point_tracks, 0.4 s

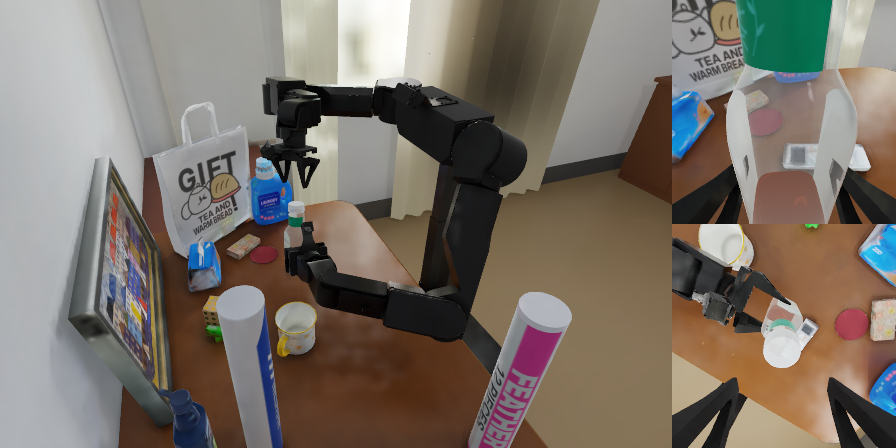R -107 -112 1052, -3 93 37, -79 -25 56, 70. L -103 72 1119, -38 -25 89, 92 -13 36, 62. Base. Camera 826, 0 -83 -56
0: (294.3, 134.0, 1.008)
1: (307.6, 184.3, 1.027)
2: (282.3, 177.6, 1.078)
10: (313.0, 265.4, 1.012)
11: (312.8, 248.0, 1.133)
12: (284.2, 252.7, 1.104)
base: (0.000, 0.000, 0.000)

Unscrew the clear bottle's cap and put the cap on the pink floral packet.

0: (294.3, 152.9, 1.025)
1: (307.6, 201.9, 1.045)
2: (282.7, 194.6, 1.095)
10: (313.0, 265.3, 1.012)
11: (305.9, 249.1, 1.126)
12: (291.3, 251.5, 1.111)
